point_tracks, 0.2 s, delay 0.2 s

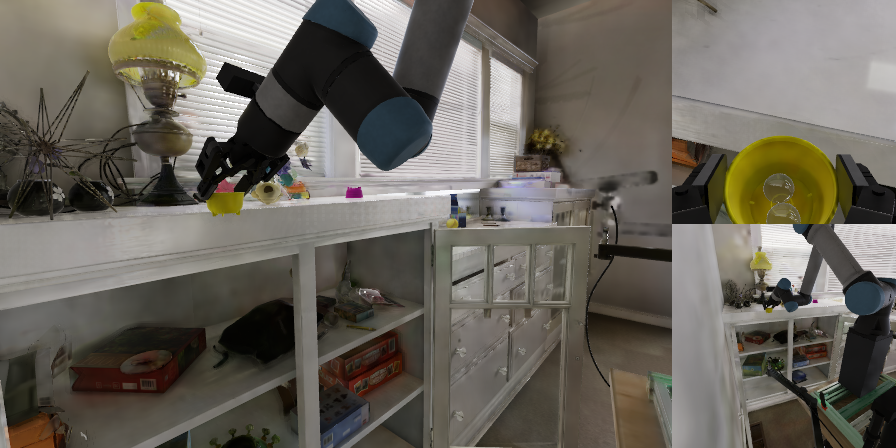R -171 -54 501, -63 59 50, 55 -10 83, 56. Camera 421, -2 -99 -11
0: (266.1, 132.1, 0.441)
1: (203.1, 189.6, 0.470)
2: (244.4, 188.9, 0.532)

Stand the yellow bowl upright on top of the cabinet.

0: (248.8, 92.3, 0.487)
1: (204.8, 148.3, 0.534)
2: (223.2, 150.0, 0.563)
